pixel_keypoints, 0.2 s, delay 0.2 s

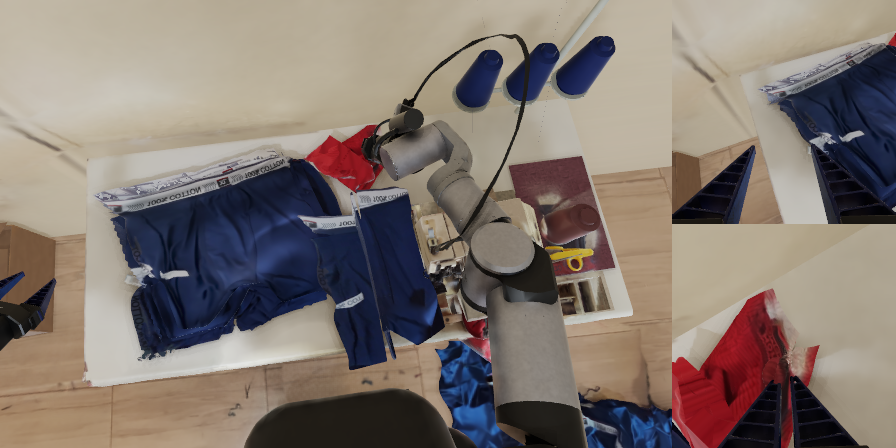R 104 -160 1036, -14 -17 97, 94 28 18, 11. L -524 97 757, 16 -58 80, 98 20 -6, 58. Camera 978, 0 -26 -96

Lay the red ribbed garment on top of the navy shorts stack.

R560403497541402499548406497
